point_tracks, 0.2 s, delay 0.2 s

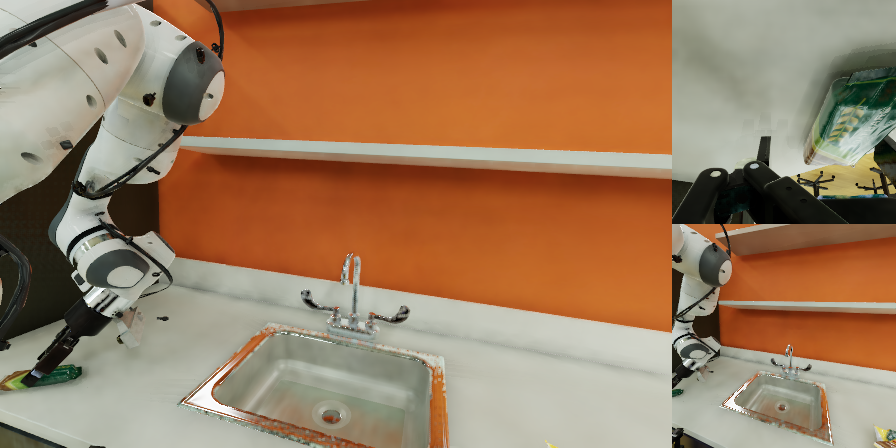R -599 293 652, -65 74 -18, 44 17 -88, 75. Camera 441, 6 -99 -16
0: (83.0, 323.2, 0.673)
1: (43.9, 358.0, 0.694)
2: (25.8, 385.2, 0.610)

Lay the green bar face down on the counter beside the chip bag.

0: (106.7, 324.5, 0.671)
1: (71.0, 357.7, 0.700)
2: (51.0, 385.2, 0.613)
